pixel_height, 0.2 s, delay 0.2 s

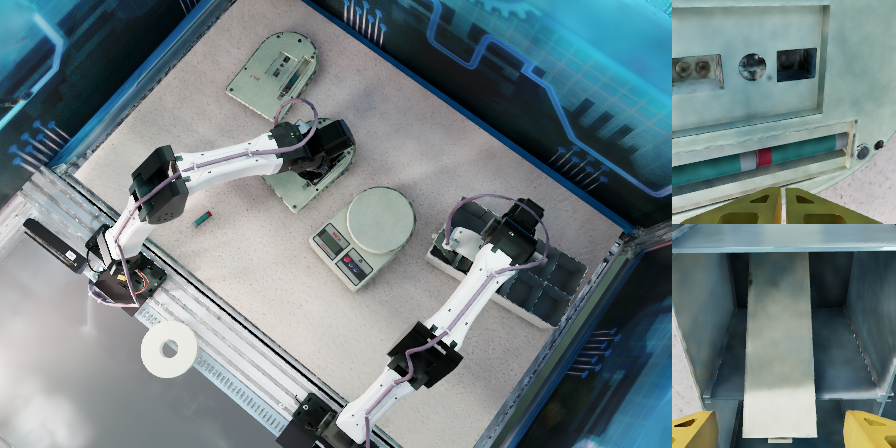R 324 1180 167, 15 99 -9, 52 0 85, 46. L -17 1211 415, 26 94 24, 69 -35 63, 0. Camera 1281, 0 98 22, 100 0 0

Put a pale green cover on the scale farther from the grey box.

R488270091498500501501 L329162072499501501500
